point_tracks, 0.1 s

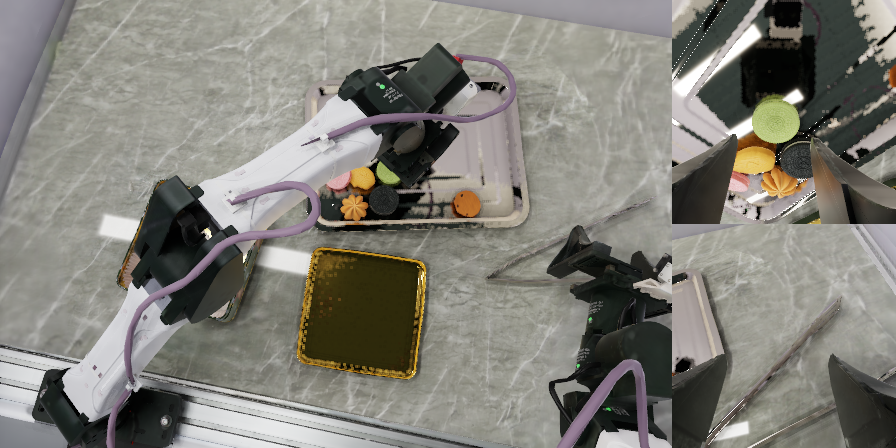R 361 31 659, 37 -85 38, 92 40 -1, 83. L 91 -102 760, 27 -3 96, 70 70 -18, 61. Camera 767, -1 -24 -97
0: (594.9, 332.1, 0.613)
1: (574.6, 232.0, 0.660)
2: (646.6, 263.0, 0.659)
10: (381.7, 147.2, 0.645)
11: (415.2, 174.8, 0.753)
12: (377.1, 139.1, 0.768)

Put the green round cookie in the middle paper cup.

0: (594.9, 332.0, 0.613)
1: (574.6, 231.9, 0.660)
2: (646.6, 262.9, 0.658)
10: (380.4, 149.0, 0.647)
11: (413.4, 176.9, 0.755)
12: (375.7, 141.2, 0.769)
